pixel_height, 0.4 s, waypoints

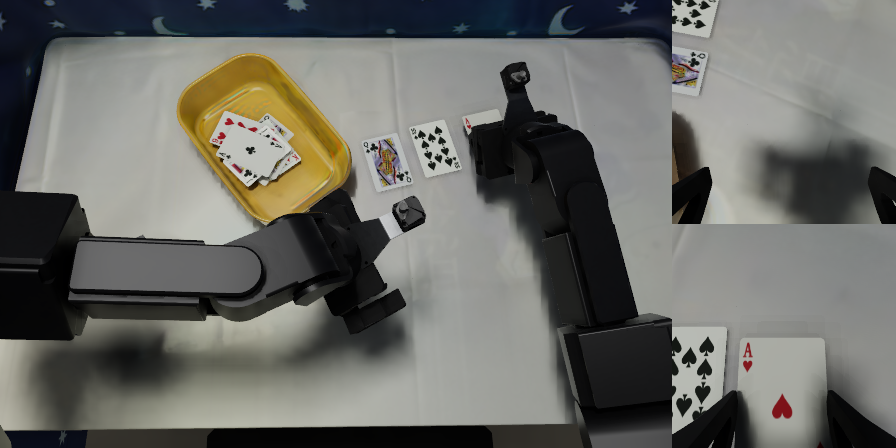R 223 697 371, -15 79 60, 97 0 25, 55. L 40 623 167, 44 87 22, 44 0 -90, 99. Camera 734, 0 95 32, 100 0 0

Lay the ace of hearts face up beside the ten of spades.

R492132024499501500496 L370262110500500500501
